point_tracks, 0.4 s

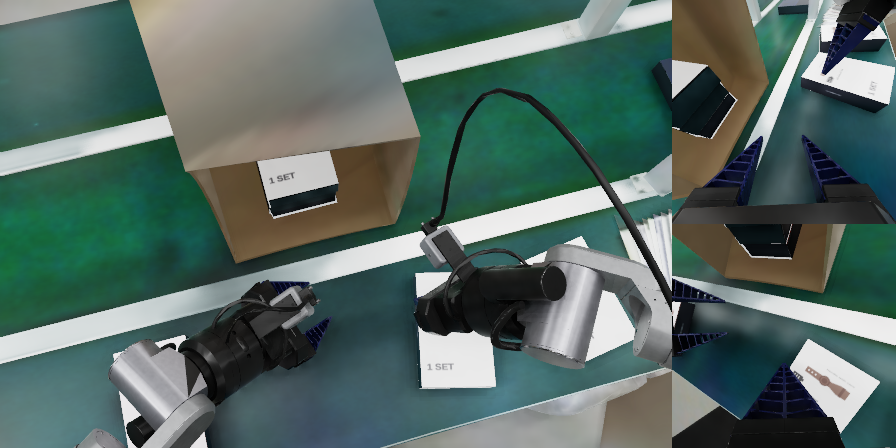R 122 113 918, -48 4 88, 78 -43 45, 0. L -30 117 927, 63 -31 71, 56 82 -14, 59. Camera 984, 0 -30 -95
0: (473.1, 306.4, 0.813)
1: (413.7, 303.8, 0.914)
2: (423.5, 297.2, 0.923)
10: (257.7, 338.0, 0.841)
11: (330.7, 324.8, 0.921)
12: (301.2, 280.4, 0.932)

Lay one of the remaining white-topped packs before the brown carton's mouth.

0: (520.4, 311.3, 0.808)
1: (451.7, 311.6, 0.904)
2: (460.4, 304.4, 0.914)
10: (275.1, 336.2, 0.831)
11: (347.9, 332.7, 0.909)
12: (324.2, 283.3, 0.921)
